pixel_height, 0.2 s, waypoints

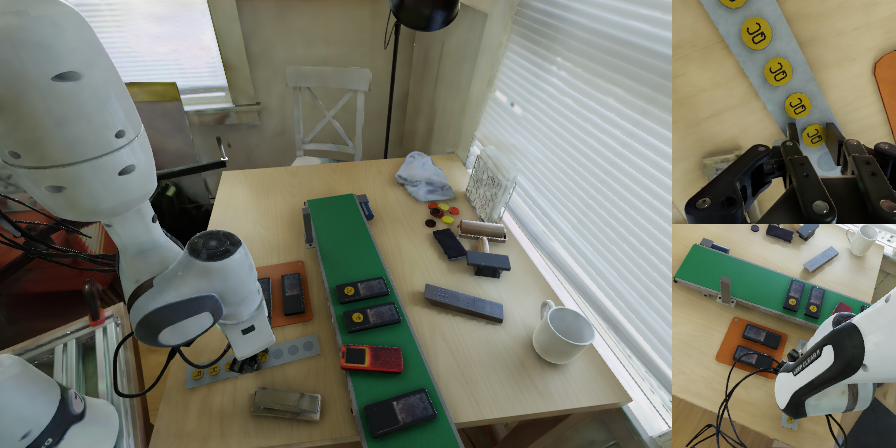R -175 665 314, 1 100 0, 25 0 97, 31. Camera 679, -1 68 74, 100 2 0

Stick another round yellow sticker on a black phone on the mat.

R261357013499500500479
